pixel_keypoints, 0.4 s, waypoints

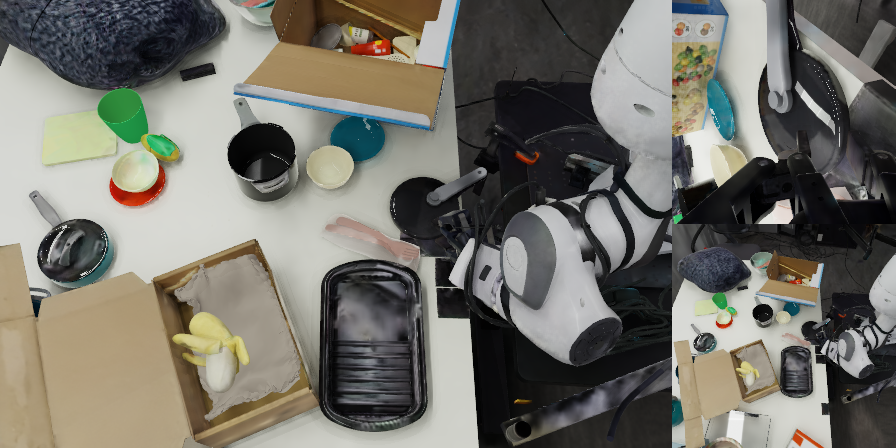R 172 13 921, -33 -34 88, 29 85 43, 32. Camera 854, -3 -46 -89

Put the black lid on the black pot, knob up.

R653561479609501487616539483
